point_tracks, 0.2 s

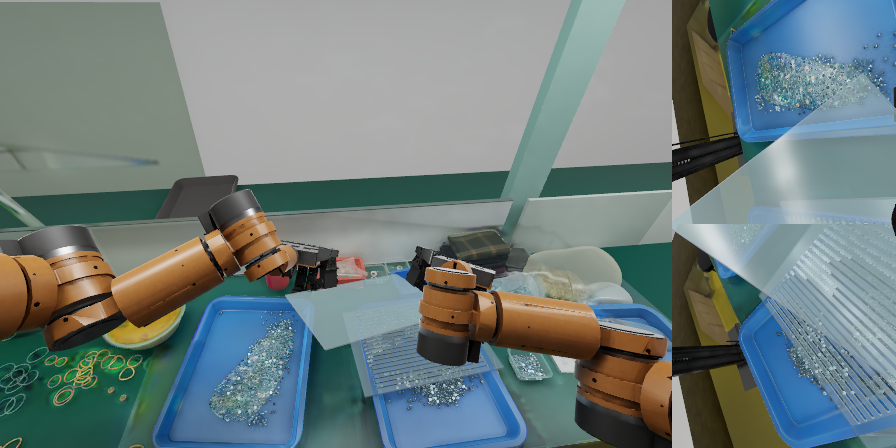R 240 205 798, -39 88 26, -86 -24 -46, 0, tips -98 -97 115, -80 -88 130, -58 -102 118, -37 -91 42, -19 -109 34. L -64 187 821, 9 99 13, -52 -6 85, 0, tips -96 99 112, -78 87 128, -55 99 120, -37 91 42, -19 109 35. Base. Camera 1553, 0 -81 -59
0: (455.8, 265.6, 0.766)
1: (435.0, 306.9, 0.803)
2: (429.3, 305.9, 0.794)
3: (-0.098, -0.097, 0.115)
4: (-0.080, -0.088, 0.130)
5: (-0.058, -0.102, 0.118)
6: (-0.037, -0.091, 0.042)
7: (-0.019, -0.109, 0.034)
10: (306.4, 251.4, 0.805)
11: (309.5, 296.0, 0.829)
12: (313.0, 298.0, 0.812)
13: (-0.096, 0.099, 0.112)
14: (-0.078, 0.087, 0.128)
15: (-0.055, 0.099, 0.120)
16: (-0.037, 0.091, 0.042)
17: (-0.019, 0.109, 0.035)
base: (0.000, 0.000, 0.000)

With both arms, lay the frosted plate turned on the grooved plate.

0: (455.7, 265.7, 0.766)
1: (435.0, 306.9, 0.803)
2: (429.2, 305.9, 0.793)
4: (-0.081, -0.089, 0.130)
5: (-0.058, -0.102, 0.119)
6: (-0.038, -0.091, 0.042)
10: (306.3, 251.4, 0.805)
11: (309.5, 296.0, 0.829)
12: (313.0, 298.0, 0.812)
14: (-0.079, 0.087, 0.129)
15: (-0.055, 0.100, 0.120)
17: (-0.019, 0.109, 0.034)
base: (0.001, 0.001, -0.020)
